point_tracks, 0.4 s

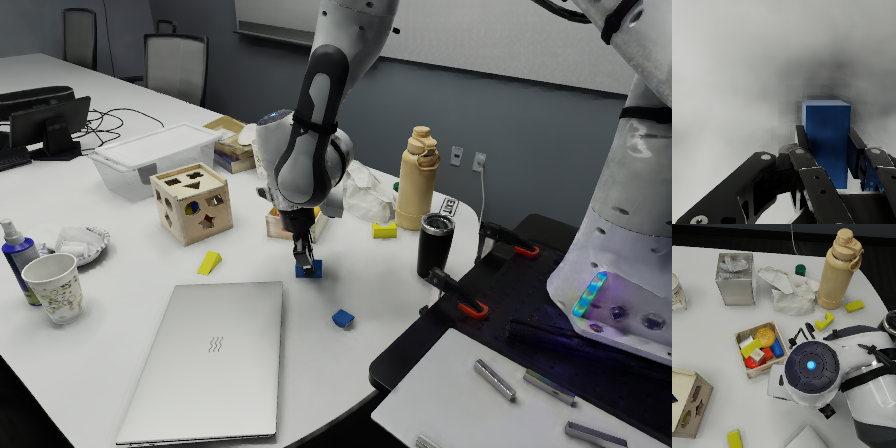R -60 93 936, 16 84 52, 0 53 -85, 30. Camera 599, 1 -85 -53
0: (298.5, 220.5, 0.873)
1: (310.0, 258.8, 0.957)
2: (308.8, 272.5, 0.915)

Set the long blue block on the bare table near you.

0: (303.9, 207.6, 0.854)
1: (314.9, 251.9, 0.925)
2: (314.4, 257.3, 0.908)
